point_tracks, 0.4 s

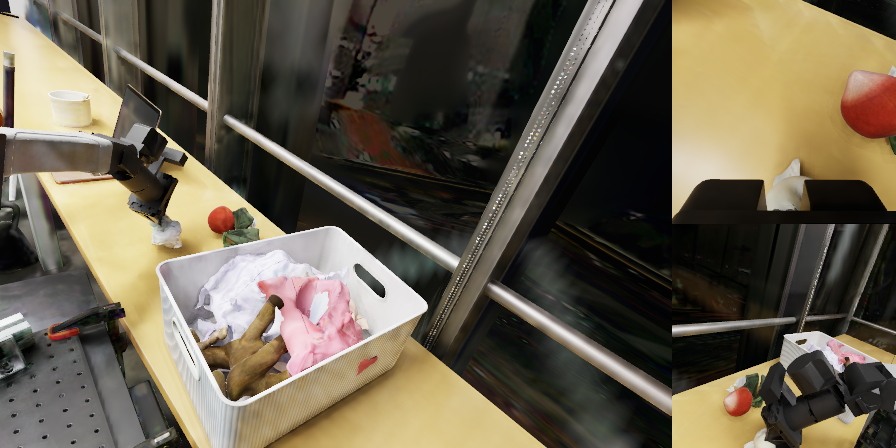R -421 -3 848, -2 34 94, 95 30 -9, 3. Camera 560, 22 -84 -49
0: (133.4, 202.5, 0.736)
1: (154.9, 221.2, 0.849)
2: (163.6, 224.1, 0.847)

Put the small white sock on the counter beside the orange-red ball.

0: (135.9, 202.9, 0.750)
1: (158.8, 218.5, 0.866)
2: (166.2, 221.0, 0.864)
